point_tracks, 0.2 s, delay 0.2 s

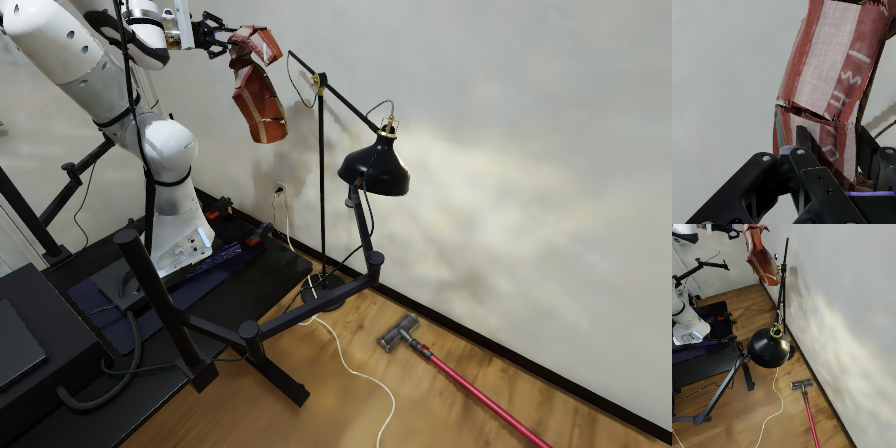R -337 -617 1134, 87 -18 46, 6 96 27, 36. Camera 710, 0 -76 -65
0: (195.7, 34.9, 1.079)
1: (232.9, 27.9, 1.126)
2: (235.3, 46.8, 1.141)

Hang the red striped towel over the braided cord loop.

0: (208.1, 63.0, 1.144)
1: (238.7, 54.4, 1.206)
2: (241.1, 60.2, 1.210)
